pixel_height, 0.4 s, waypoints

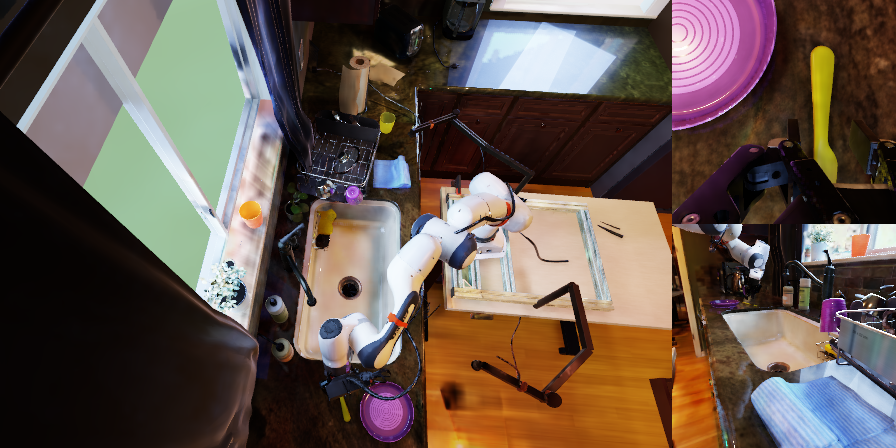R 26 1377 67, 13 88 -46, -95 -3 -31, 43. Camera 1428, 0 89 47, 100 0 0

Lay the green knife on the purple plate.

R343400012505505503501
